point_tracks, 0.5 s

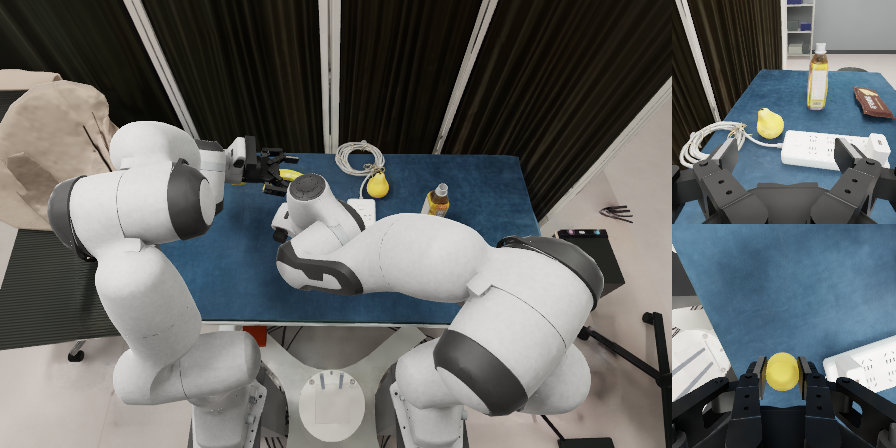R -50 88 1044, 1 48 88, 36 -82 45, 27. L -107 -140 1135, 93 5 37, 15 87 -48, 85. Camera 1118, 1 -50 -87
0: (313.6, 237.0, 0.939)
1: (312.8, 266.2, 1.033)
2: (319.8, 250.3, 1.054)
10: (254.5, 169.3, 1.090)
11: (299.6, 189.1, 1.110)
12: (295.7, 158.7, 1.160)

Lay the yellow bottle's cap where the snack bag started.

0: (292.4, 258.8, 0.980)
1: (294.6, 281.6, 1.078)
2: (297.8, 275.0, 1.088)
10: (234.9, 163.7, 1.085)
11: (280.0, 185.0, 1.103)
12: (278.2, 154.9, 1.155)
